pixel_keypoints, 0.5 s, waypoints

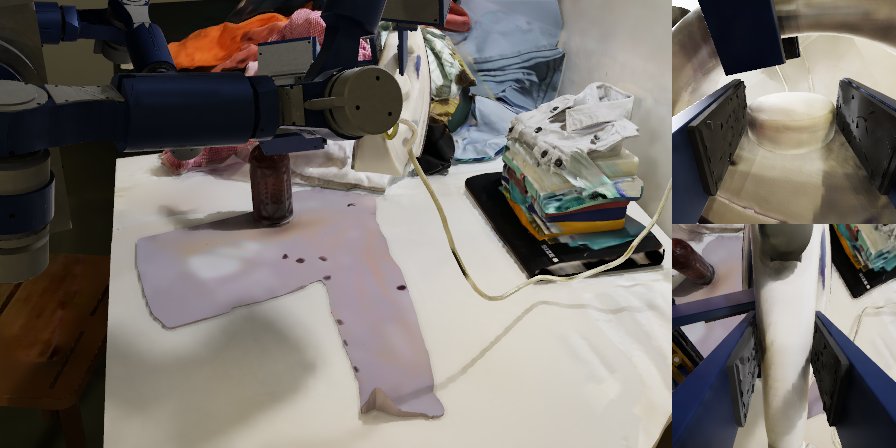R 72 -215 1239, 11 57 81, 96 15 -23, 26. L 66 -188 1265, 98 -10 -15, 3 91 -41, 50. Camera 842, 0 -86 -51

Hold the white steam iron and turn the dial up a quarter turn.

R548152500546256498561258502 L465337489556325498543267498
